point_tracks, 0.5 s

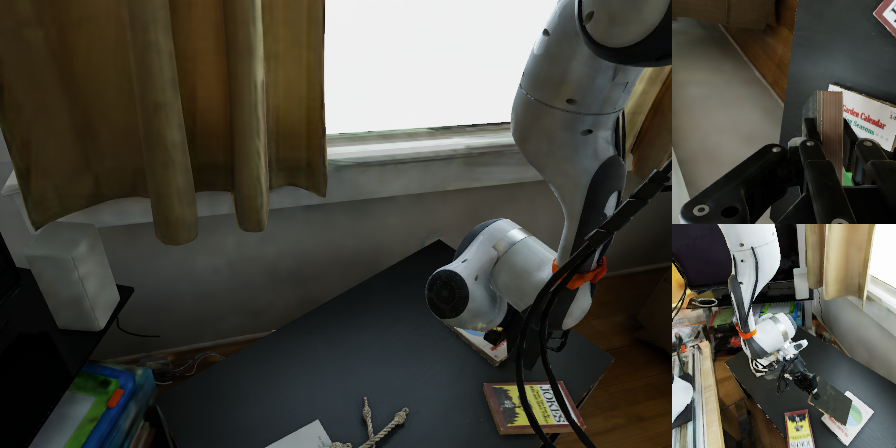R 362 182 888, 61 24 76, -45 89 8, 18. Camera 862, 6 -79 -60
0: (498.7, 310.0, 0.798)
1: (523.6, 307.4, 0.887)
2: (514.5, 324.1, 0.890)

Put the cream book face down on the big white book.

0: (468.0, 320.8, 0.894)
1: (501.0, 314.9, 0.970)
2: (496.9, 322.7, 0.975)
